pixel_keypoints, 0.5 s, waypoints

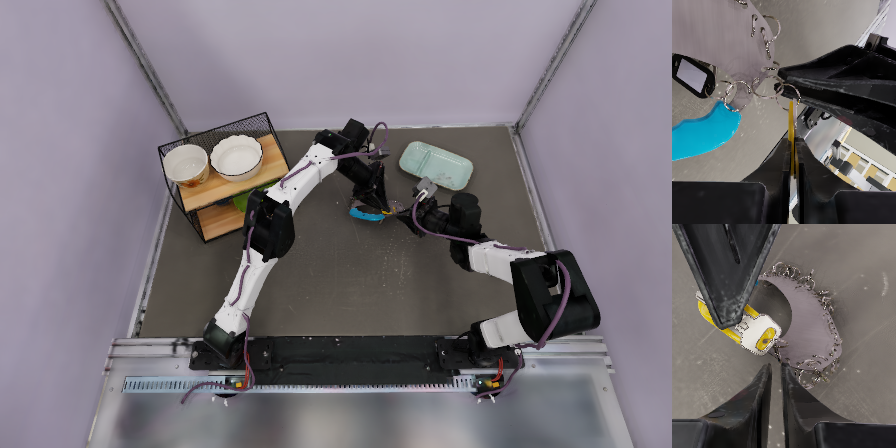R 176 -25 987, -72 -38 58, 64 -68 35, 9. L 130 -45 966, 76 51 41, 58 -23 -78, 4. Camera 960, -3 -49 -87

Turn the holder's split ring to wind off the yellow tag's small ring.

R604512500562490502566482499 L516436499552473501548476495
